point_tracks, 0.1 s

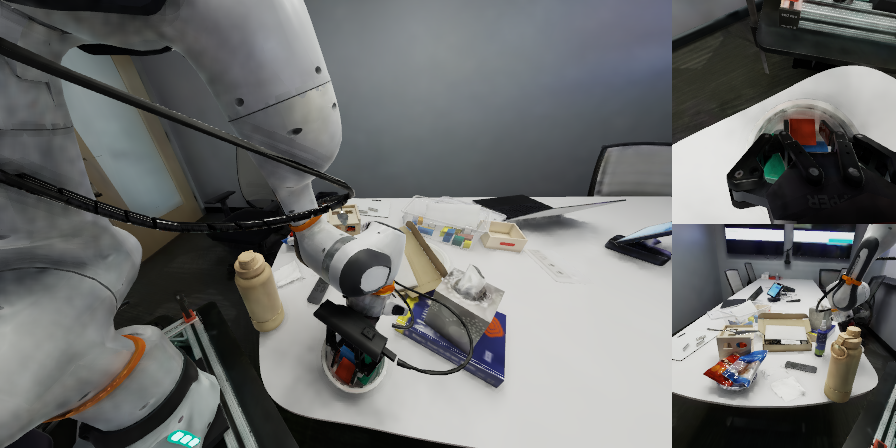R 19 333 460, -25 95 17, -80 -30 51, 51. Camera 570, -4 -85 -53
0: (358.5, 324.3, 0.440)
1: (357.5, 380.9, 0.442)
2: (332.0, 360.0, 0.478)

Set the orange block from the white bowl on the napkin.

0: (359.2, 326.1, 0.444)
1: (358.3, 382.9, 0.444)
2: (333.1, 361.7, 0.482)
